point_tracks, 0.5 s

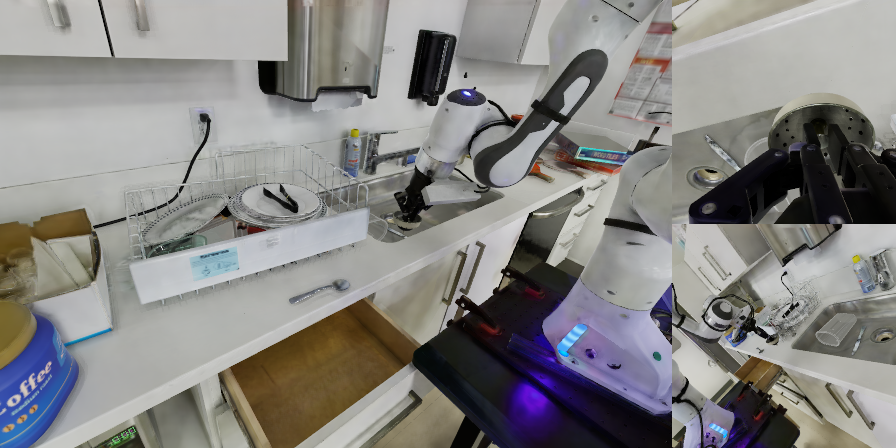R 197 -20 879, -17 67 73, -95 10 -30, 15. Camera 675, 7 -86 -50
0: (425.0, 183.0, 0.792)
1: (414.5, 216.0, 0.884)
2: (403.1, 217.2, 0.874)

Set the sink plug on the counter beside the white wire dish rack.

0: (381.3, 205.2, 0.724)
1: (371.2, 235.3, 0.821)
2: (363.8, 236.2, 0.816)
